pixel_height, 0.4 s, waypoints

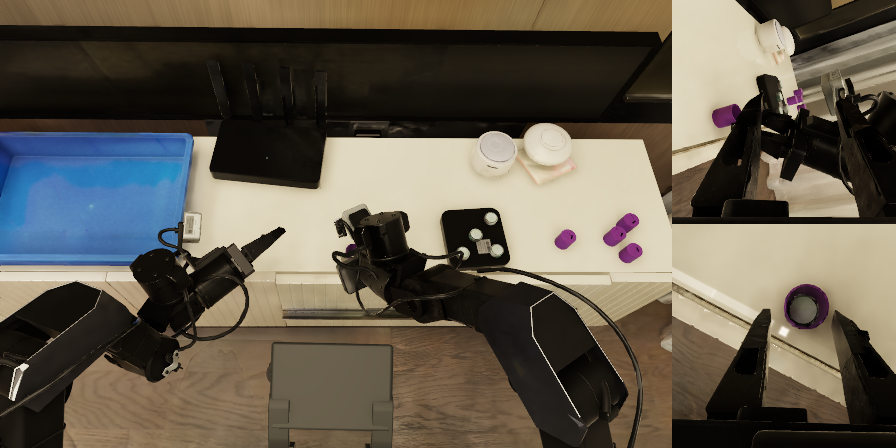R 50 814 339, -28 78 57, 90 0 44, 34. L -82 711 328, 74 5 67, 28 -93 -24, 41. Camera 854, 2 90 44, 100 -2 0

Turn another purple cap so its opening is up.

R387240088502506500507 L273236143500500500501
